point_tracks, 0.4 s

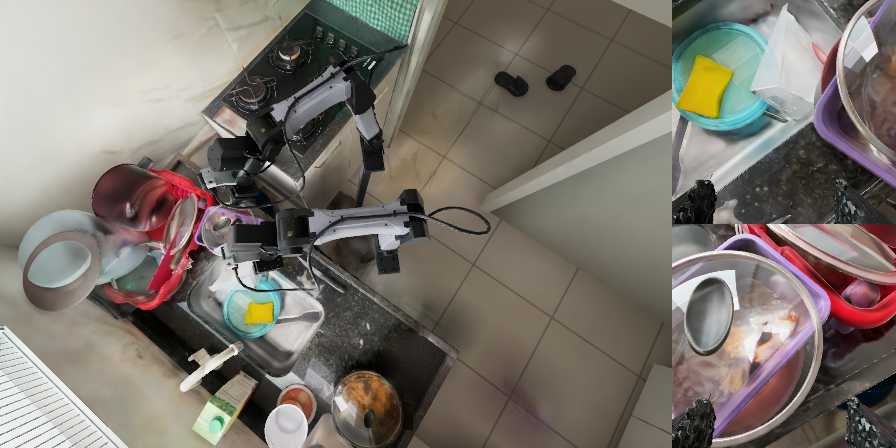R -304 -83 701, -61 46 64, -45 -87 20, 60. L -212 93 653, -52 36 77, -30 -93 23, 54. Camera 901, -2 -22 -98
0: (246.2, 170.1, 0.623)
1: (236.0, 207.2, 0.693)
2: (225.8, 183.8, 0.709)
10: (271.2, 245.3, 0.560)
11: (254.1, 245.3, 0.662)
12: (260.3, 271.9, 0.644)

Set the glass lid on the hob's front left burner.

0: (251.0, 190.1, 0.615)
1: (239.0, 226.0, 0.681)
2: (227.9, 202.1, 0.696)
10: (275.0, 250.3, 0.555)
11: (258.7, 245.4, 0.659)
12: (262.0, 273.2, 0.642)
